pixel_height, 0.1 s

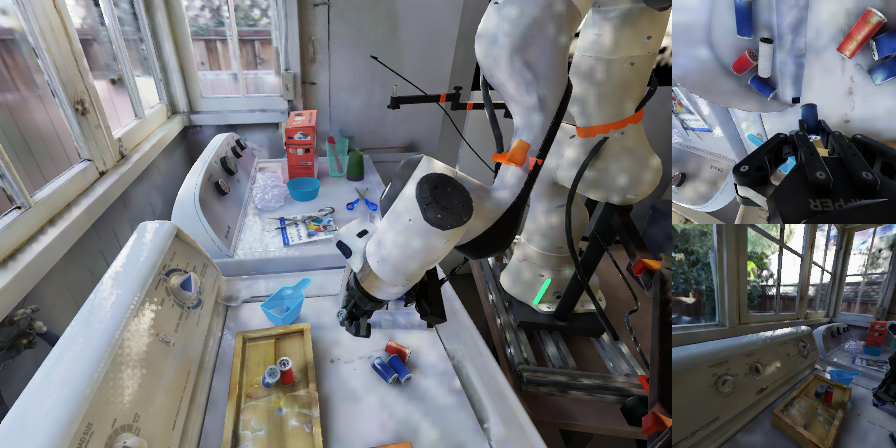R 21 479 429, -28 90 33, -3 33 -94, 23. Camera 558, 0 54 84, 100 0 0

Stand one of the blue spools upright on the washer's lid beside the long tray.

R341316079492510524477
